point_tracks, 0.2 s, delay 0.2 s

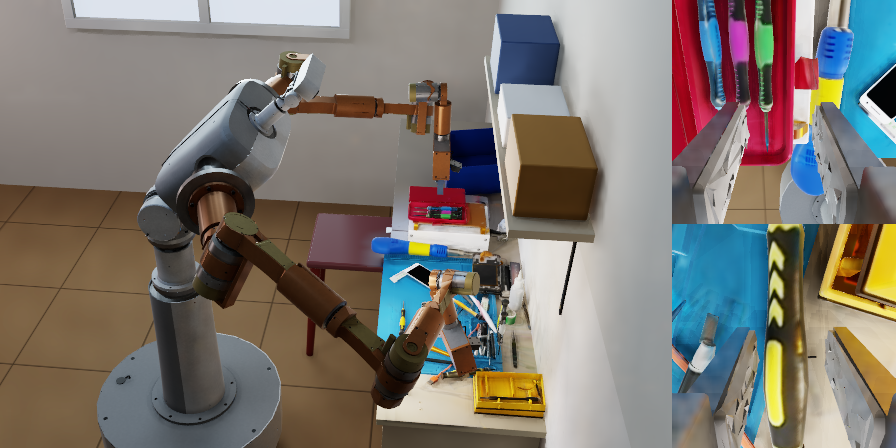R 292 333 1803, 29 76 58, 19 55 -81, 23. L 285 -101 2138, 5 83 56, -11 56 -82, 22. Base. Camera 1325, 0 -83 -56
0: (452.3, 333.0, 1.734)
1: (459.9, 361.9, 1.821)
2: (465.8, 374.8, 1.786)
10: (441.6, 148.2, 2.071)
11: (440.3, 191.0, 2.121)
12: (440.4, 183.1, 2.155)
base: (0.000, 0.000, 0.000)

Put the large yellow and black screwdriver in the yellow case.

0: (451.9, 334.5, 1.736)
1: (459.6, 363.3, 1.823)
2: (465.3, 376.1, 1.789)
10: (441.5, 148.2, 2.071)
11: (440.3, 190.9, 2.121)
12: (440.3, 183.2, 2.154)
